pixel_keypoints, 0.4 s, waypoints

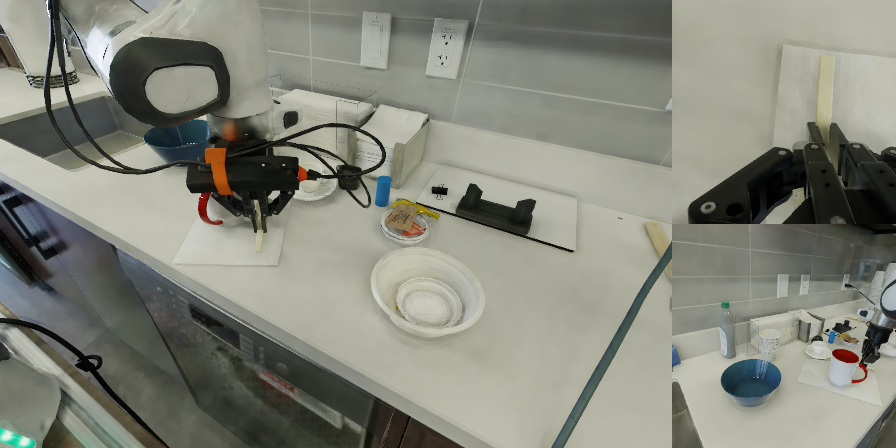R -132 0 582, -3 72 69, -100 5 -9, 11. Camera 411, 1 -78 -62

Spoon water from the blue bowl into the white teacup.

R420429530436511526424511528
